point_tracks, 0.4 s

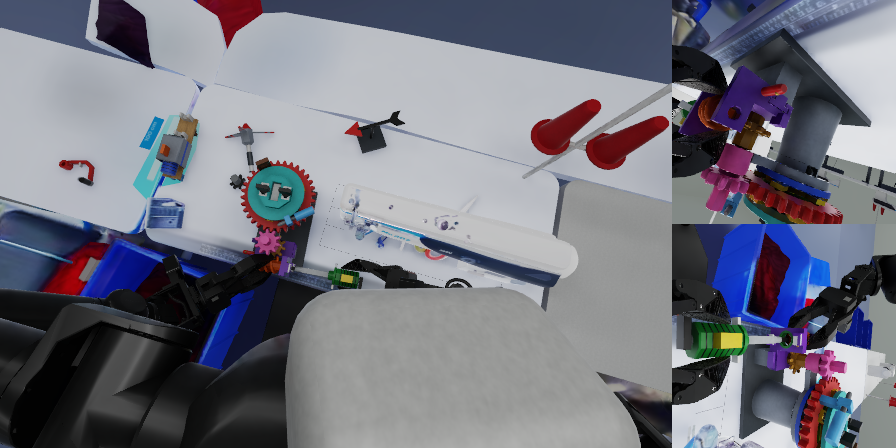R 18 125 753, -84 -9 53, 18 -97 14, 38. L -154 92 767, 81 -42 40, 7 -61 -79, 40. Camera 863, 0 -20 -98
0: (392.3, 287.7, 0.689)
1: (341.5, 290.4, 0.749)
2: (346.0, 265.5, 0.757)
10: (221.8, 289.0, 0.718)
11: (269.4, 256.6, 0.743)
12: (271.5, 269.7, 0.790)

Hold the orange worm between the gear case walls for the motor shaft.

0: (386.5, 287.1, 0.689)
1: (336.6, 286.9, 0.750)
2: (340.1, 268.0, 0.756)
10: (221.9, 289.0, 0.718)
11: (269.7, 258.1, 0.748)
12: (271.3, 268.3, 0.785)
